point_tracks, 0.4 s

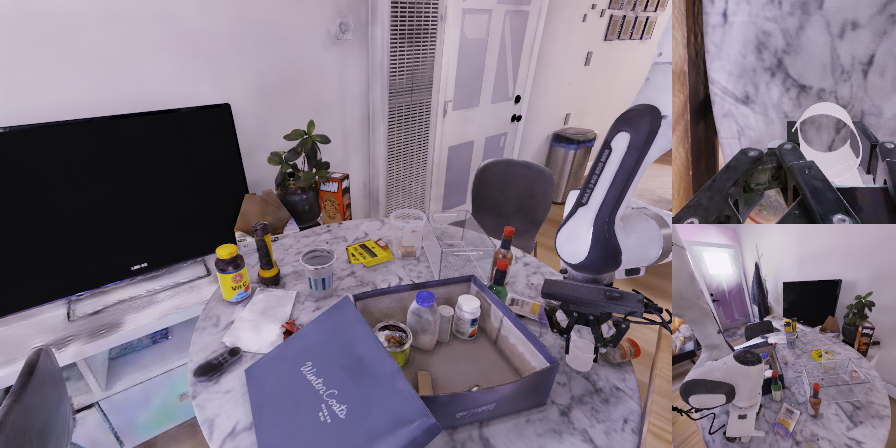R 513 266 673, 10 97 21, -72 -7 69, 42. Camera 600, -5 -89 -45
0: (585.5, 298.5, 0.648)
1: (601.2, 357.2, 0.651)
2: (563.9, 346.8, 0.694)

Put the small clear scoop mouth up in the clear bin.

0: (588.6, 292.6, 0.640)
1: (591.9, 348.8, 0.656)
2: (578.4, 345.1, 0.672)
